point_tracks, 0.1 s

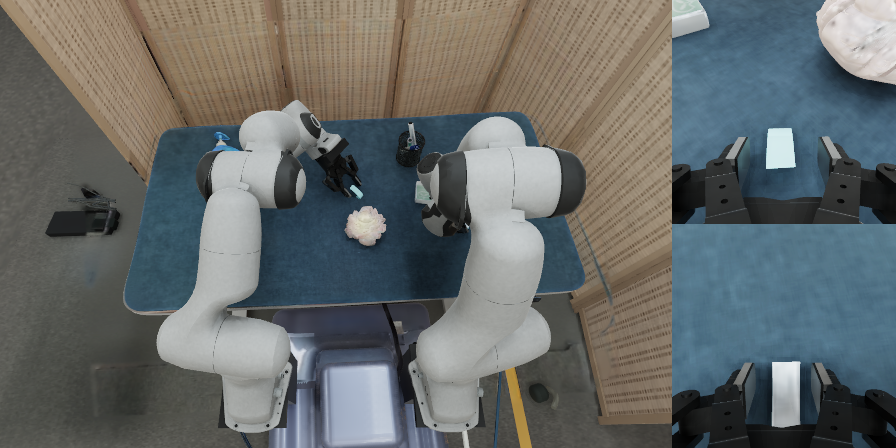R 404 -4 1237, 51 46 73, -15 88 -46, 40. L 54 -121 1301, 61 72 35, -62 70 -37, 47. Camera 1126, -2 -46 -89
0: (452.9, 203.7, 1.150)
1: (464.0, 214.5, 1.250)
2: (464.0, 231.1, 1.223)
10: (330.0, 159.7, 1.259)
11: (346.0, 194.4, 1.289)
12: (358.1, 181.0, 1.313)

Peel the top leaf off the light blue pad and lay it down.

0: (452.9, 203.7, 1.150)
1: (464.0, 214.6, 1.250)
2: (464.0, 231.1, 1.223)
10: (329.6, 159.1, 1.258)
11: (345.8, 193.8, 1.287)
12: (357.9, 180.3, 1.311)
